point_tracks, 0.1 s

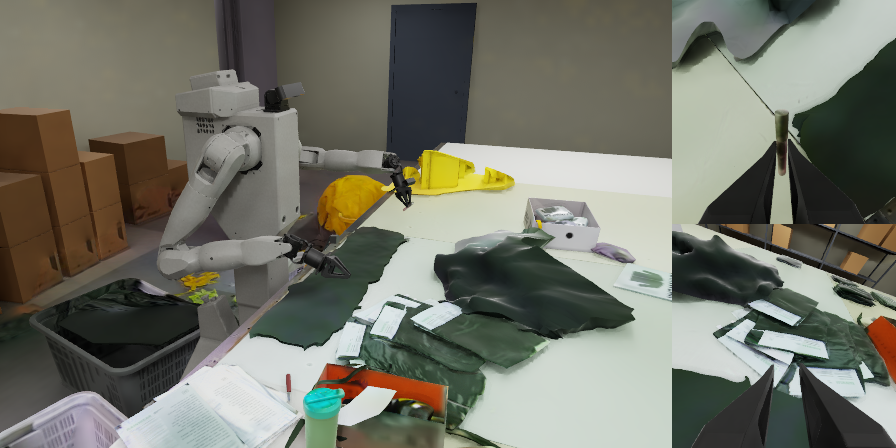R 35 167 1663, 89 44 -14, -20 10 -98, 30. L 335 -90 2354, 34 94 -9, -88 28 -37, 13. Camera 881, 0 -94 -34
0: (314.3, 258.5, 1.679)
1: (347.9, 273.5, 1.687)
2: (345.2, 276.4, 1.639)
10: (398.9, 180.7, 2.365)
11: (405.0, 205.6, 2.348)
12: (411.0, 203.7, 2.360)

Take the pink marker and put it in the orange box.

0: (314.4, 258.5, 1.679)
1: (347.9, 273.5, 1.687)
2: (345.2, 276.4, 1.639)
10: (397.7, 181.5, 2.336)
11: (405.4, 206.0, 2.312)
12: (409.0, 204.9, 2.319)
